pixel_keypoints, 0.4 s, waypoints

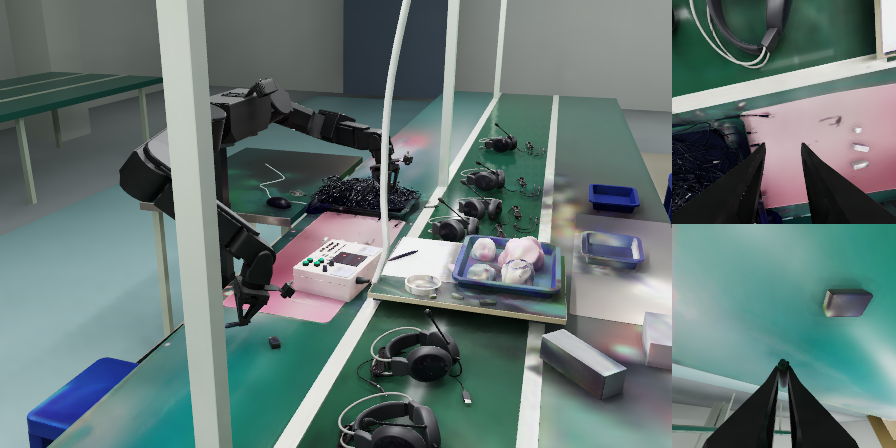R -222 229 1586, -28 93 24, 33 32 -89, 10. L 182 -122 2242, 23 95 21, -50 30 -81, 40. Camera 812, 0 -94 -34

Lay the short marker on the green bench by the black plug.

R419587506406651503407657507 L546395500550449502556443498
